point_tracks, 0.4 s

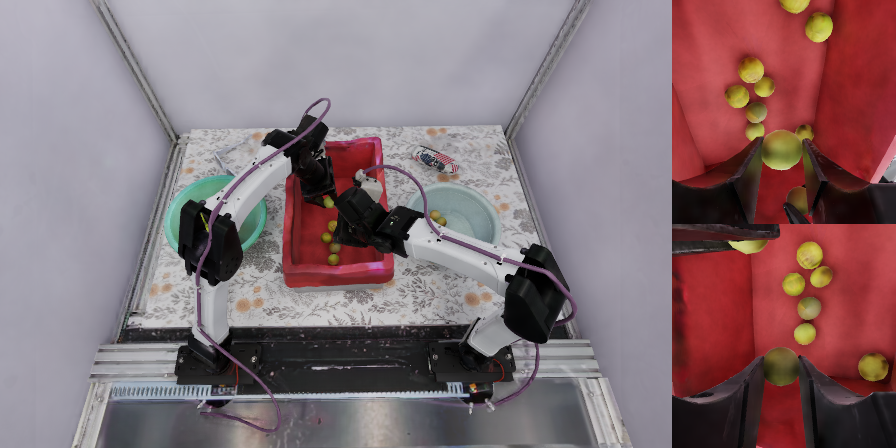R 14 24 897, -32 -14 94, 93 16 34, 29. L -18 -62 947, 35 25 90, 93 -23 -30, 31. Camera 956, -1 -50 -86
0: (360.4, 243.1, 0.785)
1: (332.5, 232.3, 0.889)
2: (350.9, 235.2, 0.906)
10: (309.6, 183.5, 0.839)
11: (338.3, 197.4, 0.940)
12: (320.0, 202.5, 0.955)

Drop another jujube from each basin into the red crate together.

0: (359.4, 243.5, 0.792)
1: (334.7, 231.4, 0.898)
2: (348.5, 233.9, 0.910)
10: (312.5, 184.1, 0.846)
11: (338.8, 197.2, 0.948)
12: (325.2, 200.9, 0.960)
